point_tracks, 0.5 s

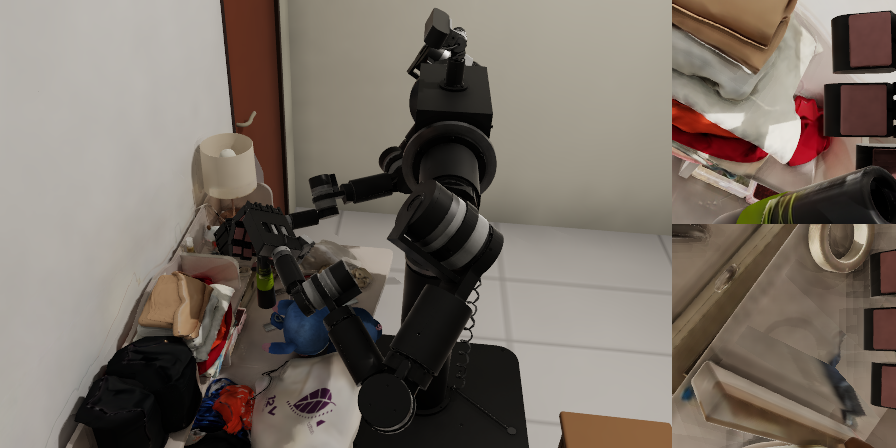R -280 129 2015, -28 90 -34, -92 -15 35, 54, tips -26 92 159, -26 147 174, -32 168 149, -28 189 123. L -192 81 1698, 26 8 96, 91 32 -27, 25, tips -21 -99 156, -29 -138 154, -41 -139 116, -40 -158 90. Camera 1392, 0 -83 -56
0: (257.0, 230.8, 2.056)
1: (255.2, 268.2, 2.002)
2: (234.0, 264.0, 2.028)
3: (-0.026, 0.092, 0.159)
4: (-0.026, 0.147, 0.174)
5: (-0.032, 0.168, 0.149)
6: (-0.028, 0.189, 0.123)
10: (243.4, 253.6, 1.582)
11: (269.2, 258.1, 1.692)
12: (254.0, 252.3, 1.704)
13: (-0.021, -0.099, 0.156)
14: (-0.029, -0.138, 0.154)
15: (-0.041, -0.139, 0.116)
16: (-0.040, -0.158, 0.090)

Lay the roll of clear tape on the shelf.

0: (279.7, 207.0, 2.040)
1: (274.9, 244.5, 1.990)
2: (254.1, 238.2, 2.015)
3: (-0.026, 0.092, 0.160)
4: (-0.026, 0.145, 0.172)
5: (-0.032, 0.167, 0.148)
6: (-0.029, 0.188, 0.122)
10: (246.9, 250.0, 1.597)
11: (272.1, 254.6, 1.707)
12: (257.4, 249.1, 1.719)
14: (-0.029, -0.139, 0.155)
15: (-0.042, -0.139, 0.115)
